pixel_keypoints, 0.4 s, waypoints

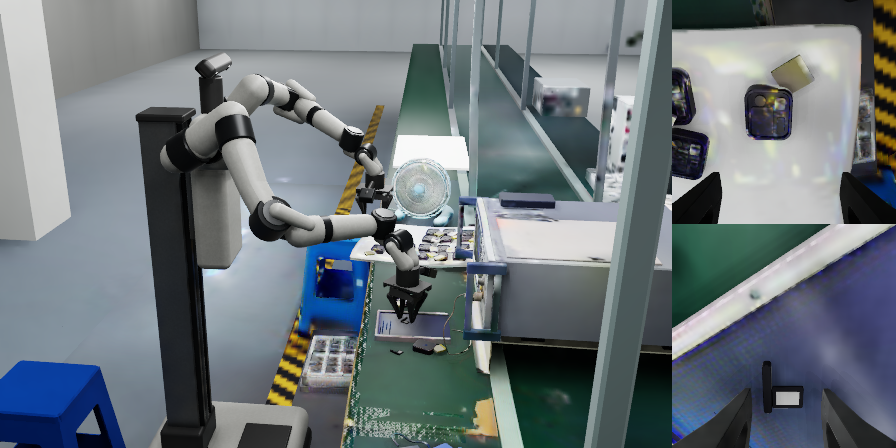R 173 227 1720, 0 94 34, 79 20 -58, 32. L 115 -25 2108, 0 94 34, -95 -10 28, 56. Camera 828, 0 -94 -34

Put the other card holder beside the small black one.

R570574501559635503579646500 L539431500525486501552489499
